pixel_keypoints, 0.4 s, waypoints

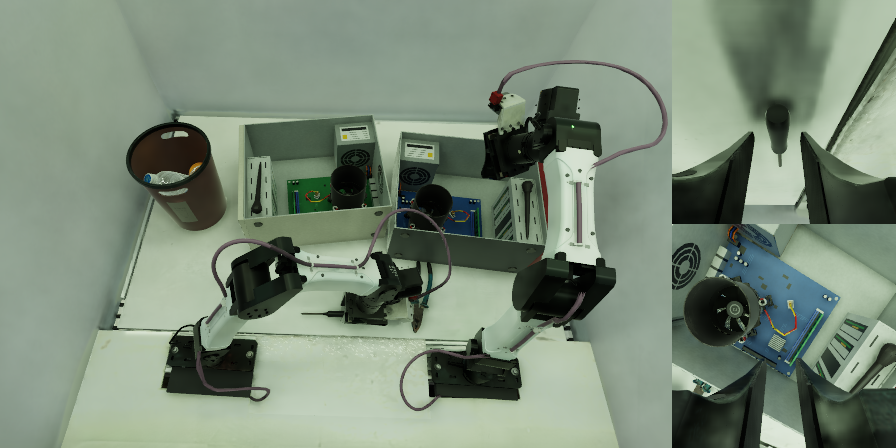R 341 -122 880, -28 -8 96, 91 -33 24, 24. L 27 217 983, -12 47 87, -1 88 -47, 37. Camera 990, 0 -48 -88

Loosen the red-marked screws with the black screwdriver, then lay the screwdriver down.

R694414500644424499662413501 L520610514510646515510621507
